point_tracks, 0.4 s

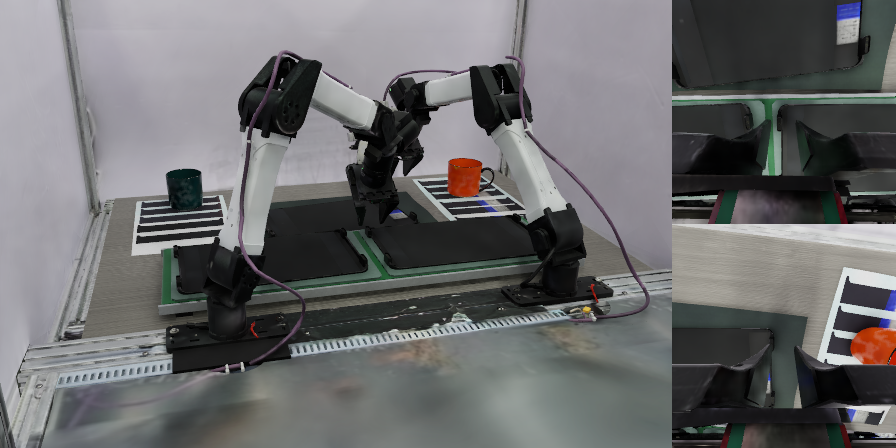R 160 -140 1622, -22 50 83, 94 -12 32, 38. L 74 -19 1344, -11 53 84, 98 -11 19, 38. Camera 565, 0 -93 -38
0: (412.7, 141.5, 1.521)
1: (387.5, 171.0, 1.612)
2: (407.8, 168.9, 1.631)
10: (380.1, 182.4, 1.243)
11: (383.7, 213.9, 1.349)
12: (357.6, 216.7, 1.338)

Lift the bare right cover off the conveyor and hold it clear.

0: (412.7, 141.5, 1.521)
1: (387.6, 171.0, 1.612)
2: (407.8, 169.0, 1.631)
10: (378.9, 191.4, 1.249)
11: (381.4, 224.6, 1.352)
12: (355.2, 226.5, 1.340)
